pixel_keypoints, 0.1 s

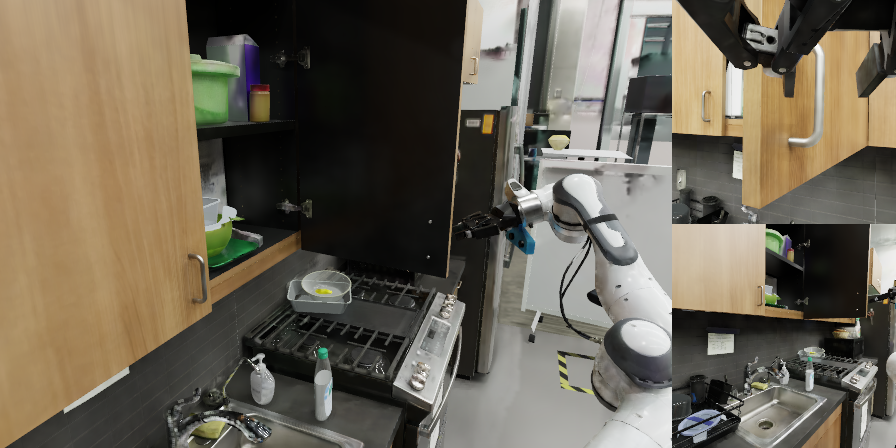R 321 25 1158, -94 33 8, -1 -28 96, 50. Camera 951, 0 -96 -28

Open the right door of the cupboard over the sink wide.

R663492500623519503617509497
